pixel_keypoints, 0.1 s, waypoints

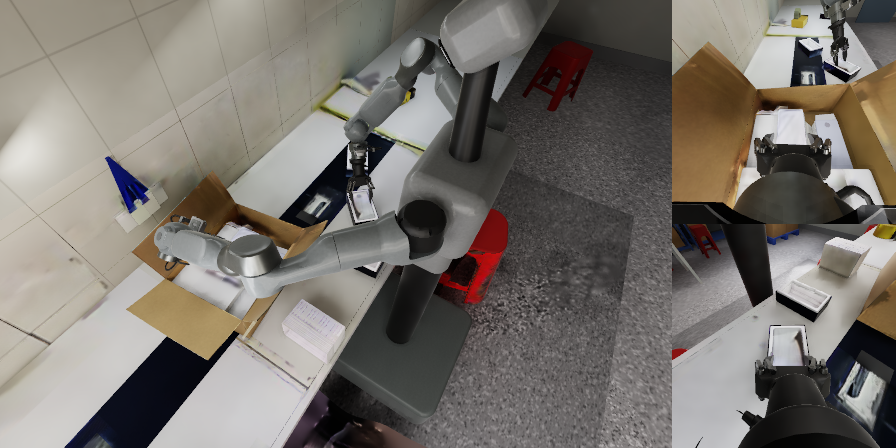R 109 -86 1470, 11 94 32, -98 16 -12, 72. L -361 71 1224, 27 6 96, 89 36 -28, 82. Camera 1163, 0 -61 -79

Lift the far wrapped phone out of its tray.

R523427498534466497517471498 L377529500411538499386521501
